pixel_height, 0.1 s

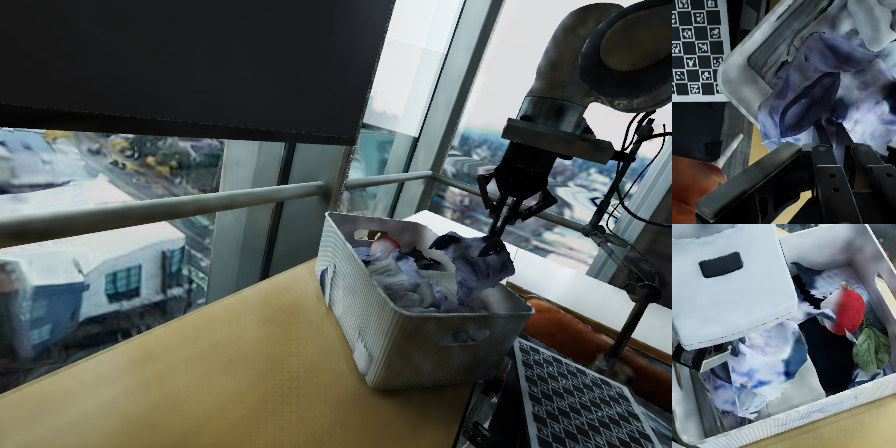R 332 139 539, 0 100 -2, -92 1 40, 9. Camera 408, 9 35 93, 97 -25 0

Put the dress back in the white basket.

R469244214503504500491
